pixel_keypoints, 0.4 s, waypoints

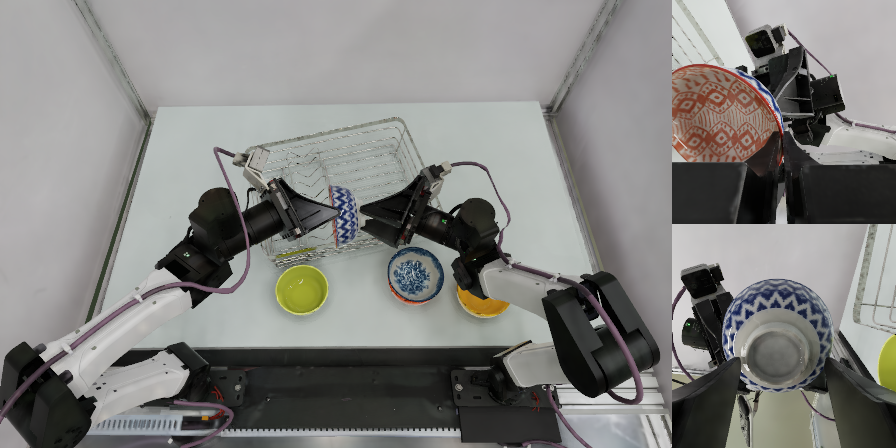R 59 -14 824, -90 -39 18, 1 39 92, 69. L -10 -23 761, 83 -45 32, 30 -11 -95, 3. Camera 945, -3 -51 -86

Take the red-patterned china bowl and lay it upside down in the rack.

R592525496533469493529500500 L432530501496480503493481497
